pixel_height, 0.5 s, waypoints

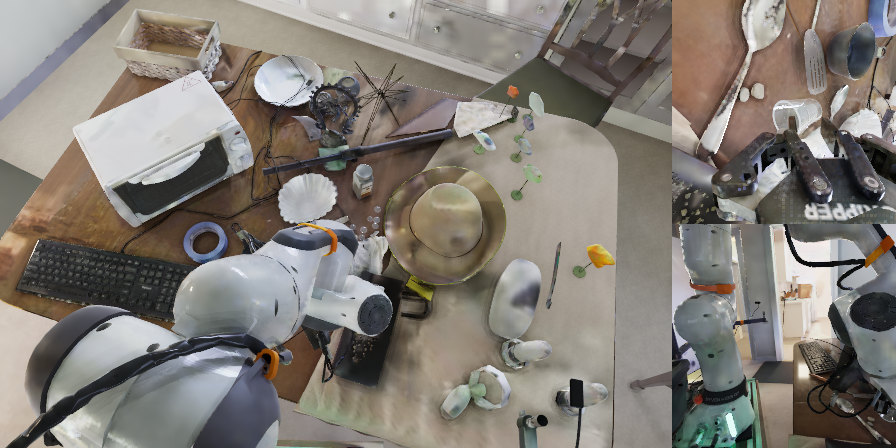R -49 971 356, -33 81 48, -46 -59 67, 35. Camera 1038, 0 89 46, 100 0 0

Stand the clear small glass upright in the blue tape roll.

R314276049499499498499
